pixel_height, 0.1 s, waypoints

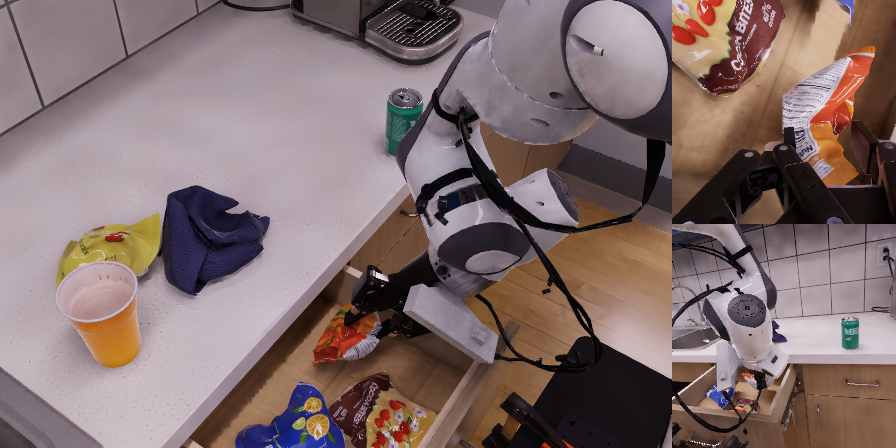R 39 811 611, -63 77 5, -77 -63 8, 45. Camera 949, 0 71 71, 100 0 0

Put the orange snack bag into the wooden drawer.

R346332113501499501499
